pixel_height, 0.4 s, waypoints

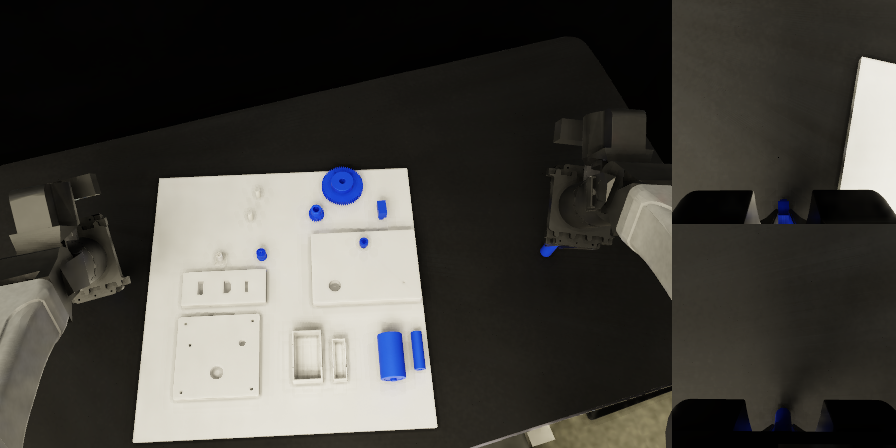R 301 732 328, 5 92 39, 99 0 -14, 13. L -313 752 278, -14 86 50, 96 -1 29, 7. Camera 777, 0 90 44, 100 0 0

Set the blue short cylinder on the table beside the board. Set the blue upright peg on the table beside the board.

R554244041500501500487 L113283023500500501493
